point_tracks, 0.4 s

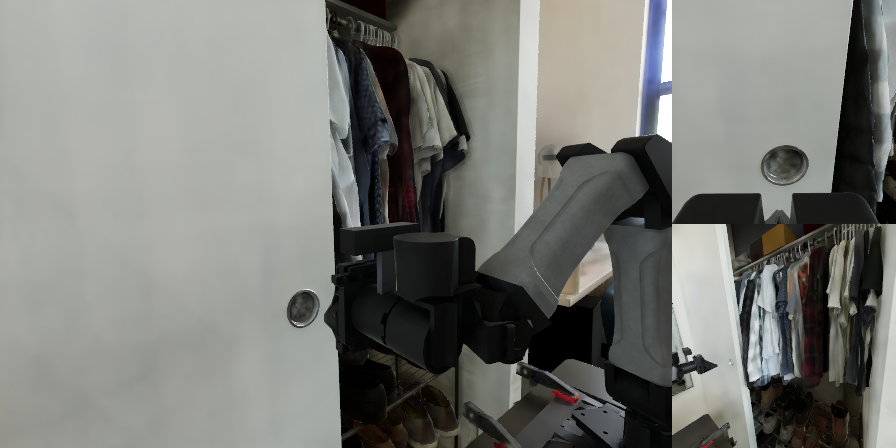R -8 134 454, -55 -8 83, 83 -8 55, 0. Camera 387, -3 -99 -11
0: (389.2, 355.7, 0.355)
1: (323.9, 321.8, 0.449)
2: (335.9, 318.3, 0.460)

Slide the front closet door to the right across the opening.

0: (388.7, 362.7, 0.357)
1: (324.7, 327.6, 0.452)
2: (336.8, 323.6, 0.462)
